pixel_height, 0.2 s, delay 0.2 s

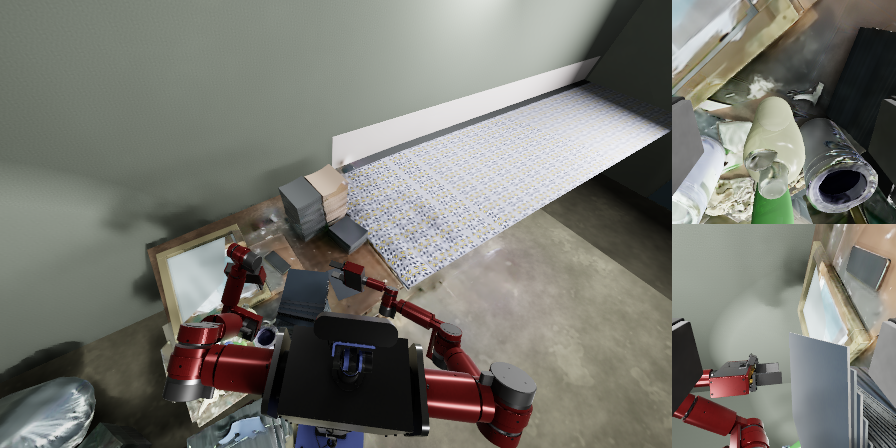R 25 1082 617, -89 14 43, 13 99 -6, 78. L -341 1102 541, 3 100 0, 99 -3 -11, 78. Camera 1370, 2 77 63, 100 -3 0

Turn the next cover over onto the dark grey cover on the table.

R329269278500500500499 L252285268500500500499
